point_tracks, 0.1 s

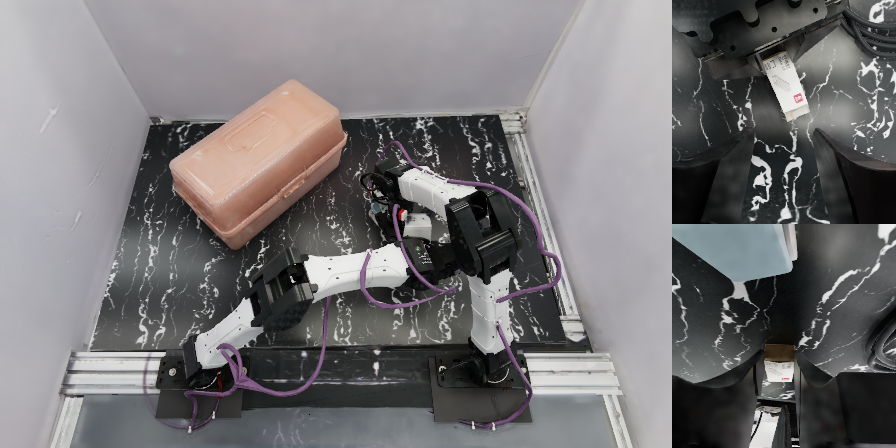R 168 67 1038, 4 58 81, 92 -34 19, 27. L 175 111 969, 7 -13 99, 100 -3 -7, 54. Camera 953, 0 -50 -87
0: (406.8, 222.8, 0.941)
1: (393.9, 253.8, 1.034)
2: (410.5, 247.3, 1.043)
10: (416.4, 284.9, 0.850)
11: (425.9, 270.4, 0.966)
12: (394.2, 271.0, 0.971)

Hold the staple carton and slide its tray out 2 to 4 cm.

0: (409.0, 220.6, 0.936)
1: (395.9, 251.0, 1.030)
2: (411.5, 246.5, 1.036)
10: (416.4, 284.8, 0.850)
11: (425.9, 270.5, 0.966)
12: (394.1, 271.0, 0.971)
